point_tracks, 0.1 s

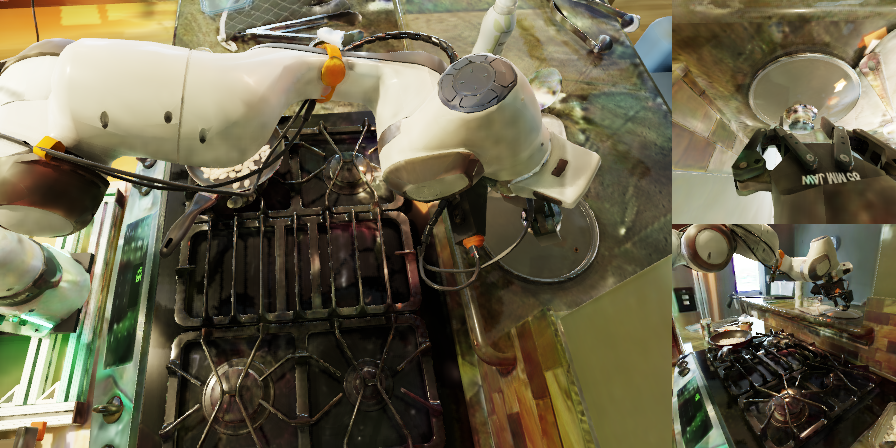R 319 -16 661, 55 35 76, -7 -89 46, 67. Camera 798, 0 -46 -89
0: (526.6, 180.9, 0.570)
1: (551.9, 239.6, 0.641)
2: (535.4, 189.8, 0.681)

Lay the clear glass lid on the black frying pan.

0: (525.9, 180.1, 0.569)
1: (551.5, 238.8, 0.640)
2: (535.0, 189.0, 0.680)
